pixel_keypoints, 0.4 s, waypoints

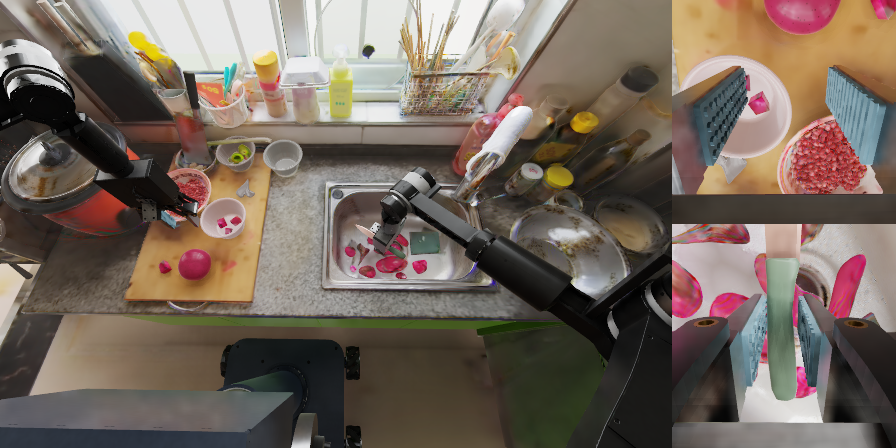R 162 66 880, 14 28 95, 60 -78 15, 19. L -365 -5 656, 1 43 90, -100 8 -3, 48. Base. Camera 920, -1 -43 -90

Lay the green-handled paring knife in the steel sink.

R555533540551550536556540534 L318458500332499500364495500 B500500500
